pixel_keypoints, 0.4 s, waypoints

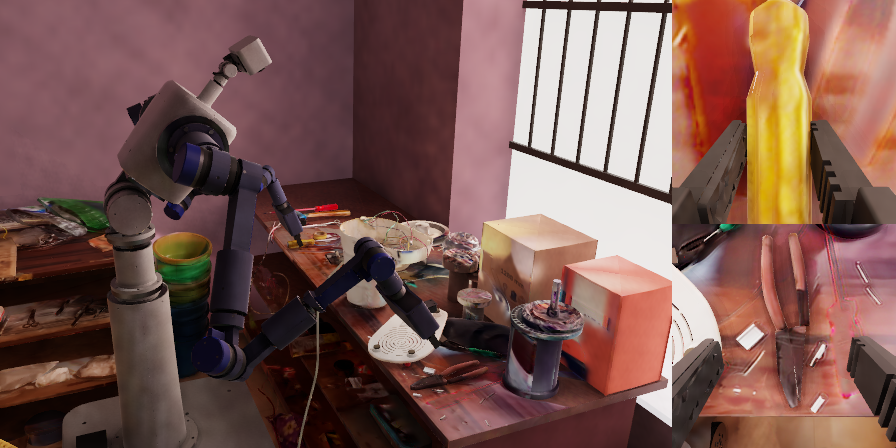R 207 252 1420, 51 71 49, 39 32 -87, 54. L -132 62 2239, 35 82 45, 36 33 -87, 26. Camera 849, 0 -94 -34

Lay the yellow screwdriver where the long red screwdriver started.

R580543541596575544620585551 L452445473467491477465488467
